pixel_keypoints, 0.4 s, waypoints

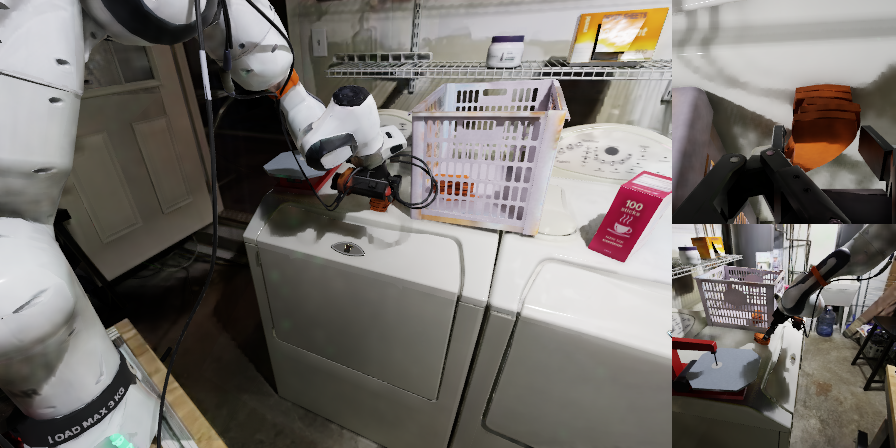R 121 -77 900, 28 48 83, -88 -23 42, 58. Camera 449, -4 -85 -52

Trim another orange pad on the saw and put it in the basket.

R536417500559462498530453502
